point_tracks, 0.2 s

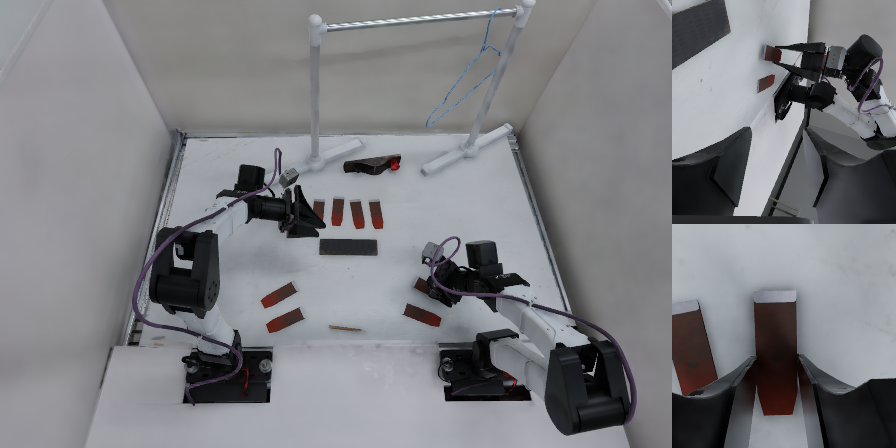R 258 170 1000, -56 8 82, 53 -73 43, 33. L -47 8 943, 93 12 36, 37 -46 -81, 43. Camera 978, 0 -50 -87
0: (473.0, 291.6, 0.902)
1: (429.6, 296.8, 0.989)
2: (438.0, 280.5, 1.012)
10: (269.3, 221.4, 0.899)
11: (321.4, 221.2, 0.917)
12: (313.0, 232.7, 0.968)

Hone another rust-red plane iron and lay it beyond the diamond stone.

0: (473.2, 283.2, 0.870)
1: (431.6, 284.9, 0.966)
2: (434.9, 278.7, 0.974)
10: (270.6, 221.7, 0.899)
11: (322.7, 221.1, 0.917)
12: (314.1, 232.7, 0.968)
